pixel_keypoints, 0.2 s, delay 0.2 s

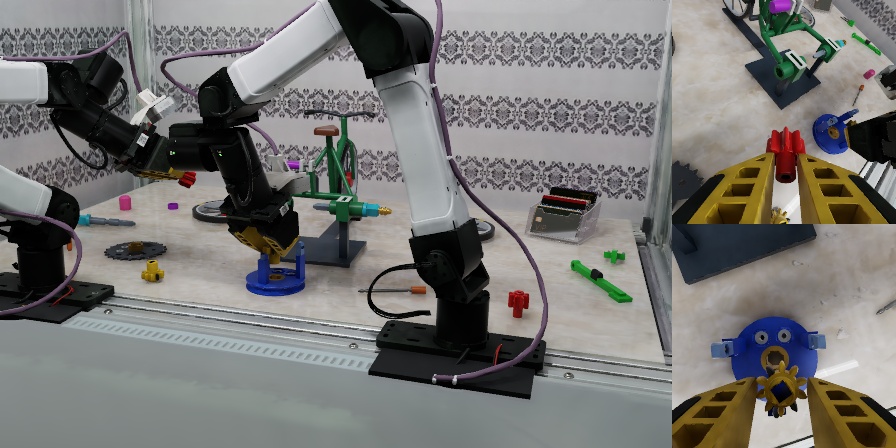R -94 34 1123, 26 79 56, 82 12 -56, 33. L -254 -82 1196, 77 48 42, 52 -10 -85, 12. Camera 398, 1 -96 -27

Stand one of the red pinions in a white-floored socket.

R408458515431545512441549529 L272363500343421504338424496
